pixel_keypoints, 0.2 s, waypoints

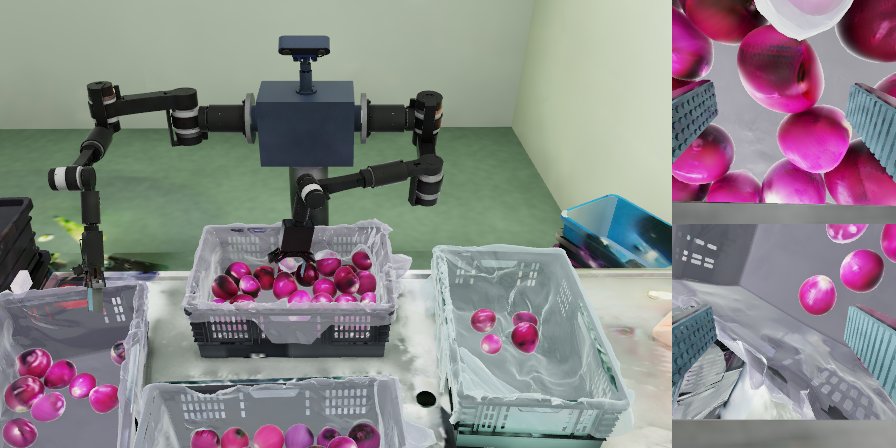R -618 225 1520, 6 100 -4, -49 7 87, 82. L -151 163 1890, -19 81 56, 95 2 30, 82. Base. Camera 1321, 0 -83 -56

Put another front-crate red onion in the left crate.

R259561499264633498259627502 L456545511467588511434589510 B500500500
